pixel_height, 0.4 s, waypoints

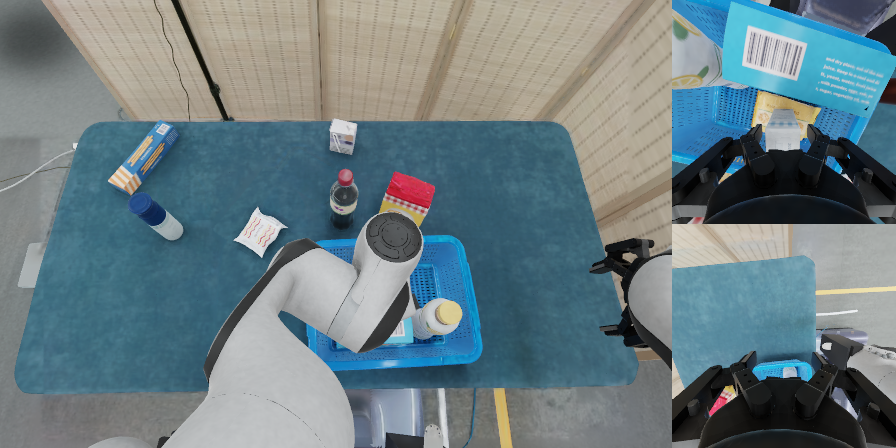R 429 549 91, 0 100 0, -9 0 -100, 84. L 82 726 140, 1 100 0, -96 1 -30, 70. Camera 848, 2 93 36, 100 -2 0

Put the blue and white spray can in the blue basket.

R603299299500500500501 L368288123501501501501
